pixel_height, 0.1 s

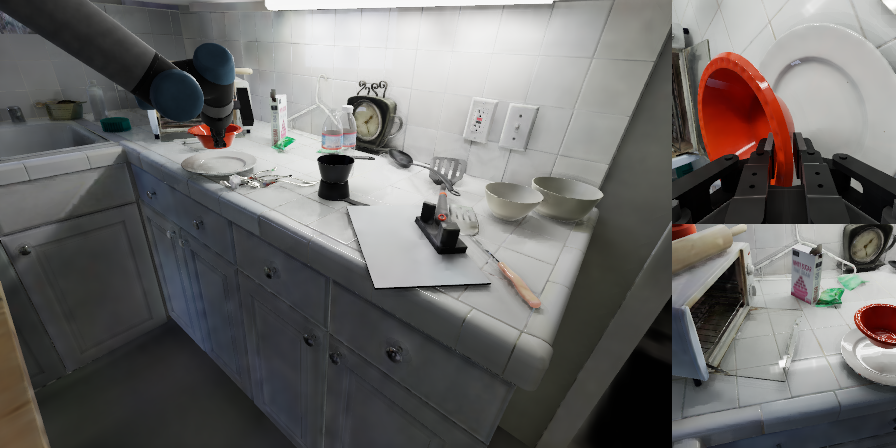R -313 242 902, -28 70 65, 28 71 -65, 15. Camera 341, 2 48 88, 100 -4 0

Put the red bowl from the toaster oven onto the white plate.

R219142096499499500501
